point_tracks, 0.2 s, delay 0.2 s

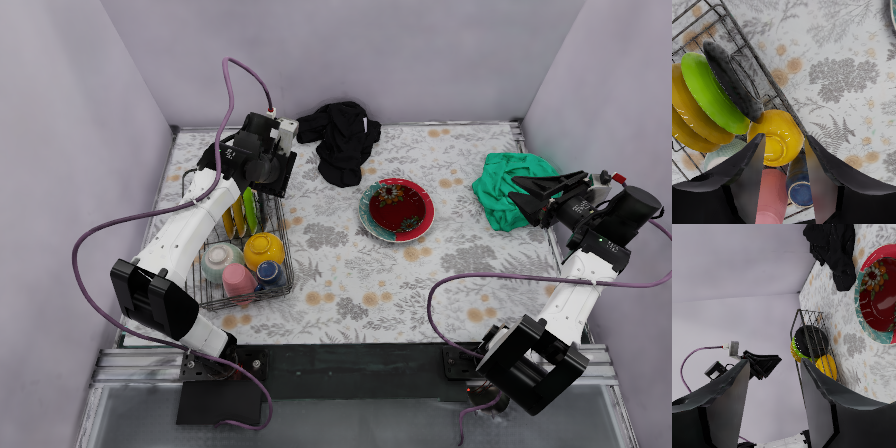R 369 -75 790, -45 -66 60, 16 61 78, 42. L -136 -87 888, 16 -10 98, 94 31 -13, 33. Camera 960, -3 -51 -86
0: (566.4, 226.5, 0.717)
1: (522.0, 176.3, 0.765)
2: (515.6, 197.2, 0.814)
10: (256.9, 185.5, 0.770)
11: (286.7, 189.1, 0.885)
12: (265.4, 182.2, 0.892)

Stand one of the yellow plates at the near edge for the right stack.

0: (566.5, 226.4, 0.717)
1: (522.1, 176.2, 0.765)
2: (515.7, 197.2, 0.814)
10: (217.4, 189.6, 0.775)
11: (259.5, 193.1, 0.881)
12: (239.3, 191.8, 0.897)
